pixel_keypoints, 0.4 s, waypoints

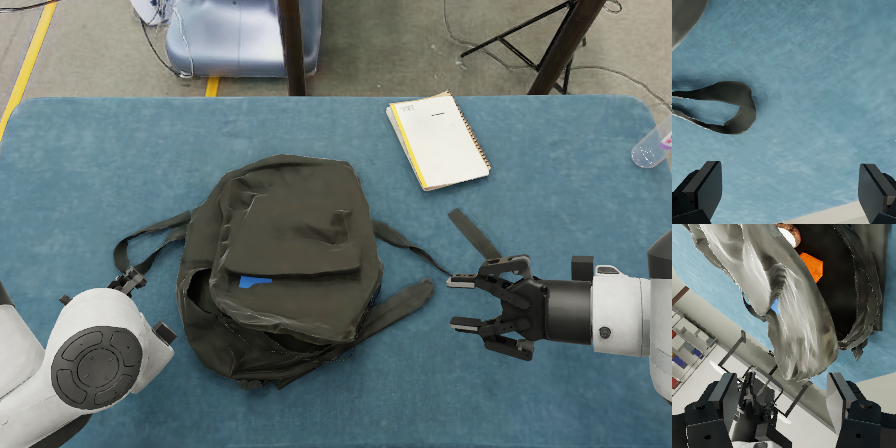R 169 107 634, -87 1 50, 14 96 23, 50. L -346 117 692, -44 -1 90, -63 71 -30, 74. Camera 852, 0 -39 -92

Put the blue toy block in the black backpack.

R752623436644576465652657460 L266642500242653501290585499
